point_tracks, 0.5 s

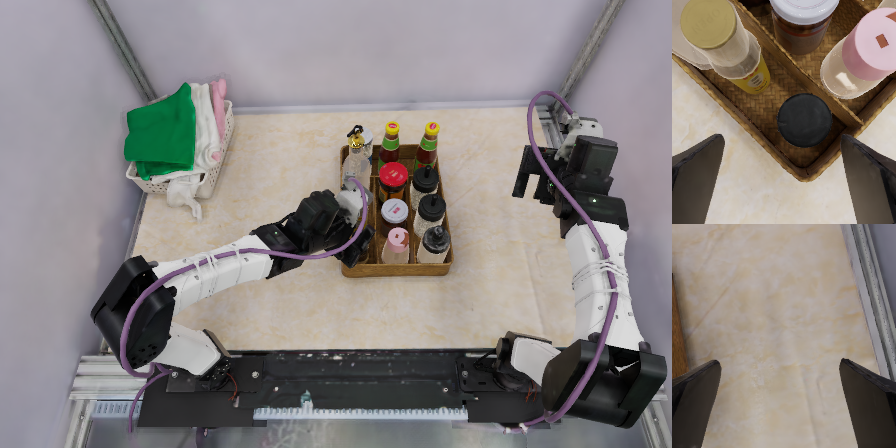R 421 -81 865, 19 -39 90, 98 16 -14, 88. L 29 24 942, 59 -20 78, 70 61 -37, 88. Camera 952, -4 -50 -87
0: (560.8, 205.1, 0.757)
1: (516.7, 180.2, 0.872)
2: (572.3, 188.1, 0.857)
10: (314.9, 247.8, 0.848)
11: (366.9, 250.3, 0.922)
12: (332.2, 219.7, 0.962)

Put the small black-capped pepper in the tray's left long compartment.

0: (560.7, 205.0, 0.757)
1: (516.5, 180.1, 0.873)
2: (572.4, 188.1, 0.857)
10: (270.2, 229.5, 0.761)
11: (329.2, 226.2, 0.842)
12: (287.1, 199.4, 0.876)
